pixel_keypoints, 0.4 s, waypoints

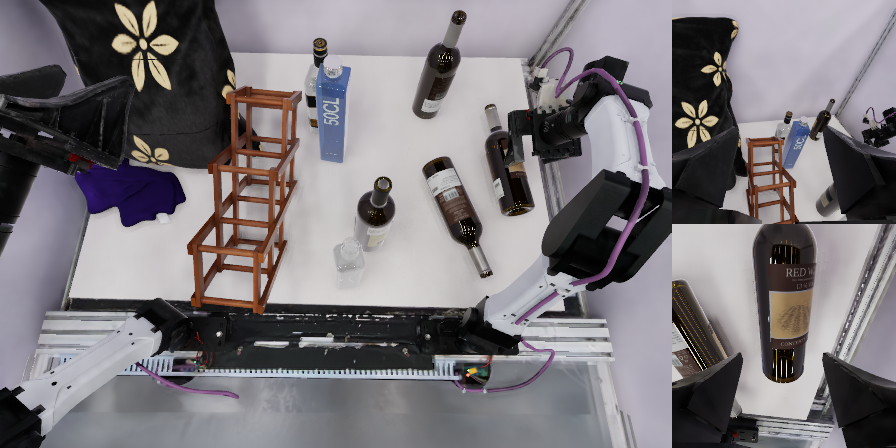R 416 -143 800, -7 1 100, 99 -9 8, 84. L -240 -137 346, 30 -94 13, 92 25 -31, 84. Camera 830, 0 -33 -94

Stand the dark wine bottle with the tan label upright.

R719346516663396507711391505 L196461499
